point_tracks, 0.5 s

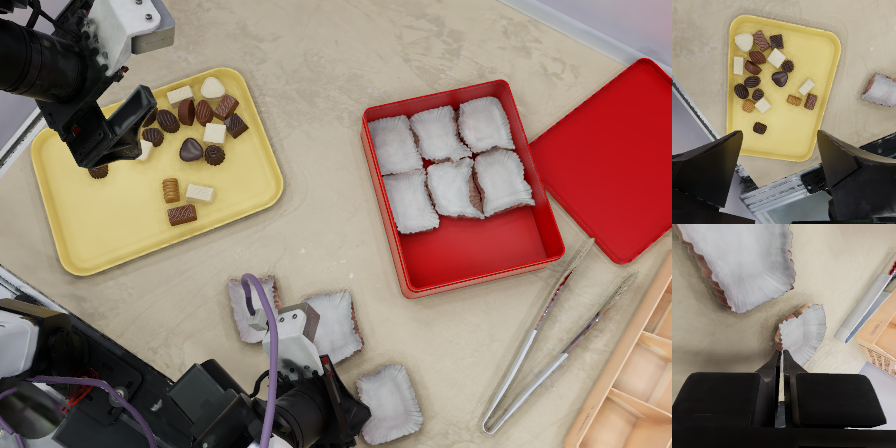R 28 218 690, 53 -16 83, 79 -27 -55, 2. L -236 -118 626, 42 0 91, 52 82 -24, 87. Camera 751, 0 -27 -96
0: (300.3, 458.9, 0.590)
1: (352.0, 409.5, 0.696)
2: (366.7, 407.7, 0.684)
10: (13.2, 91.3, 0.518)
11: (138.0, 153.6, 0.614)
12: (95.5, 76.7, 0.639)

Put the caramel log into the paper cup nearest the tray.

0: (283.2, 464.1, 0.566)
1: (335.7, 412.8, 0.675)
2: (358.8, 410.0, 0.657)
10: (32.6, 122.1, 0.534)
11: (143.7, 137.1, 0.636)
12: (109.2, 109.7, 0.649)
